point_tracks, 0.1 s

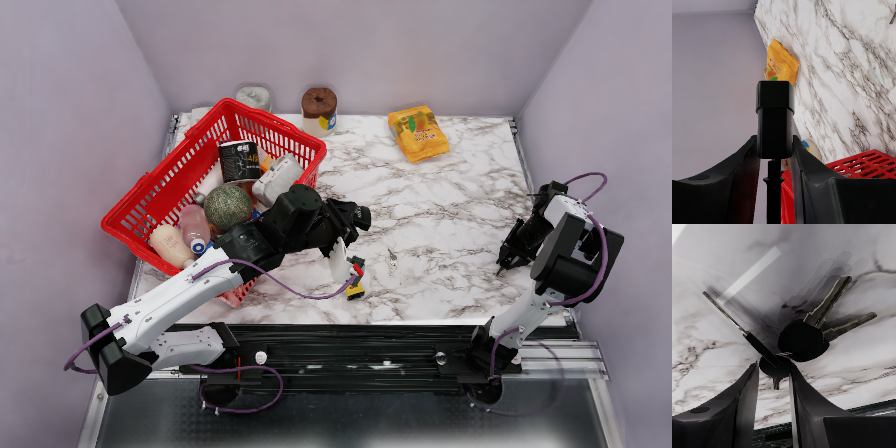R 462 100 1038, -2 48 88, 79 55 -28, 25. L 30 -20 782, 79 -10 61, -38 70 60, 24. Camera 973, 2 -47 -88
0: (527.2, 241.8, 0.933)
1: (499.3, 256.4, 1.045)
2: (514.6, 266.0, 1.032)
10: (300.9, 219.8, 0.709)
11: (346.3, 222.0, 0.795)
12: (354.9, 206.6, 0.769)

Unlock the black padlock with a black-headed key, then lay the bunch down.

0: (527.0, 241.7, 0.932)
1: (503.3, 258.9, 1.041)
2: (510.0, 263.2, 1.035)
10: (301.1, 221.4, 0.710)
11: (348.5, 221.0, 0.790)
12: (353.6, 215.6, 0.776)
